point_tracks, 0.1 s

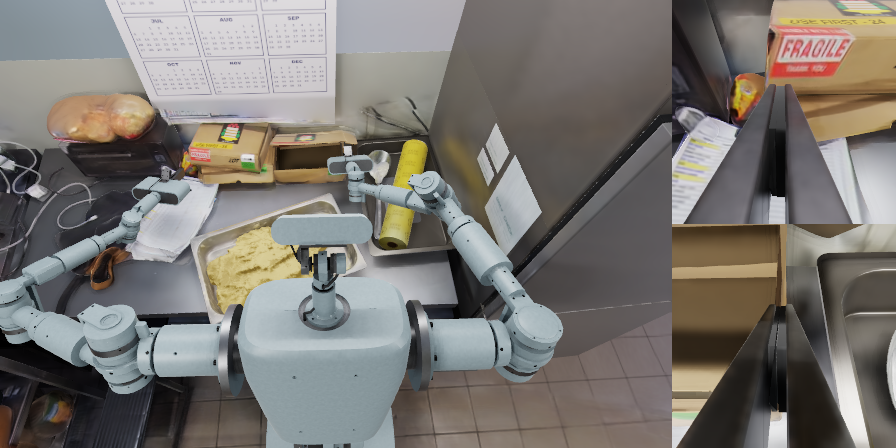R 37 -260 1553, -9 -34 93, 99 -9 7, 0. L -552 -181 1417, 15 -54 83, 99 14 -9, 0. Camera 1271, 1 -53 -85
0: (349.1, 163.6, 1.441)
1: (342.8, 157.6, 1.552)
2: (347.9, 157.2, 1.553)
10: (164.1, 188.8, 1.318)
11: (183.9, 173.5, 1.416)
12: (178.6, 172.7, 1.418)

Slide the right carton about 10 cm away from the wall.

0: (352.2, 170.1, 1.424)
1: (345.5, 163.7, 1.535)
2: (350.6, 163.2, 1.537)
10: (164.0, 188.8, 1.318)
11: (183.9, 173.5, 1.416)
12: (178.5, 172.7, 1.418)
